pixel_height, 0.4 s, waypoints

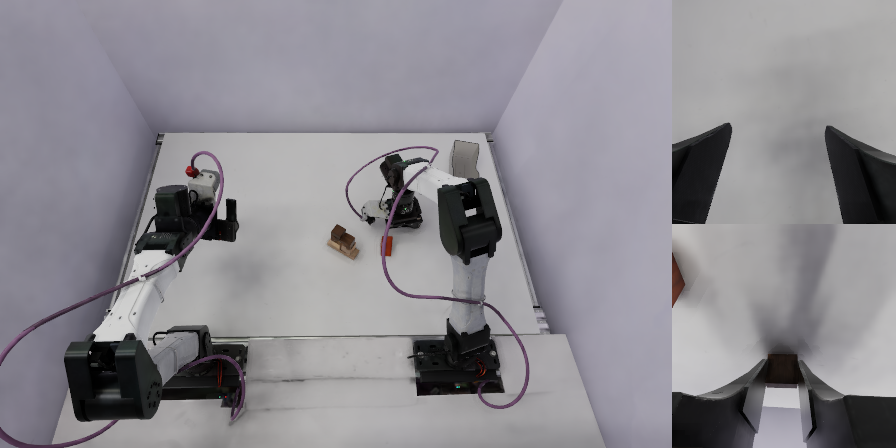R 250 920 565, 13 99 1, -15 0 99, 29. L -273 786 477, 19 61 77, 98 -5 -20, 91. Camera 940, 2 86 52, 100 -3 0

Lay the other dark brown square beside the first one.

R408214074505508533471 L219221154500500500500
